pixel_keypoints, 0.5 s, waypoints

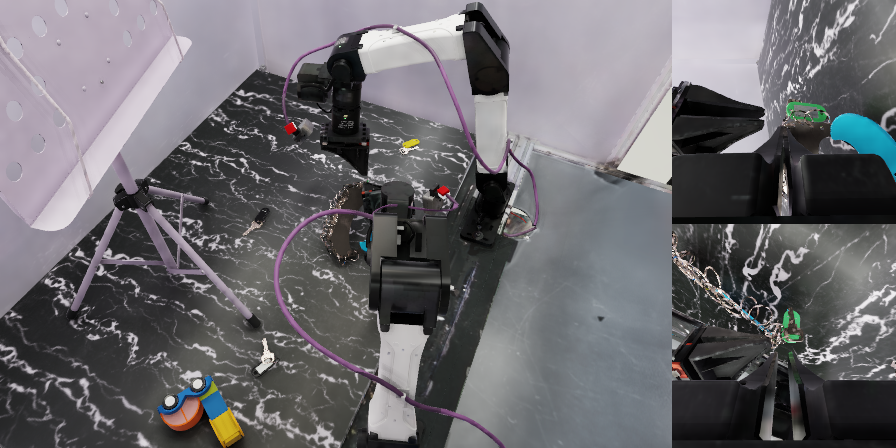R 52 -120 1018, -2 80 59, 5 -59 80, 12. L 72 -80 1015, 1 -58 81, 19 80 57, 2. Camera 844, 0 -62 -79

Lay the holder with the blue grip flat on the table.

R529335494522417498522408493 L536493500532451499531443503
